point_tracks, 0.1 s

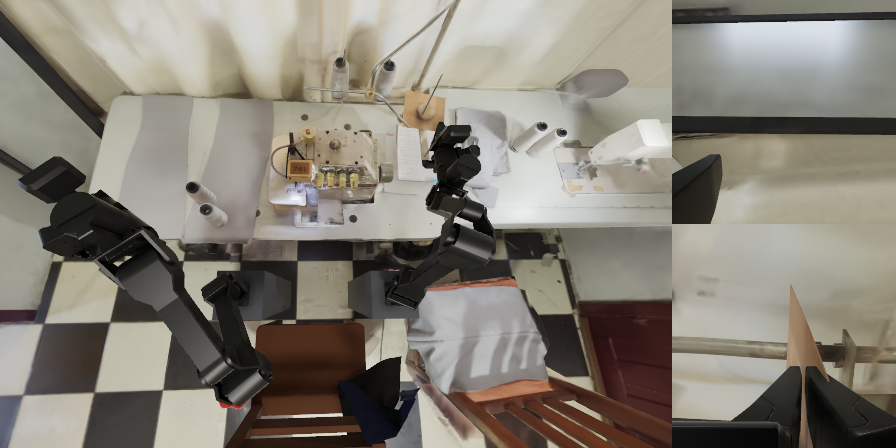R 298 -279 761, -3 -97 25, -5 25 97, 1. L -478 -69 471, -84 -51 20, 6 -45 -89, 71. Camera 812, 5 -26 -96
0: (446.1, 164.5, 0.730)
1: (442.2, 123.9, 0.750)
2: (439.1, 128.3, 0.771)
10: (110.7, 219.2, 0.447)
11: (41.5, 168.6, 0.431)
12: (85.2, 198.9, 0.512)

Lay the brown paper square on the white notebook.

0: (455.0, 153.7, 0.677)
1: (450.4, 110.3, 0.697)
2: (447.0, 115.3, 0.717)
10: (110.6, 219.1, 0.447)
11: (41.4, 168.6, 0.431)
12: (85.1, 198.9, 0.511)
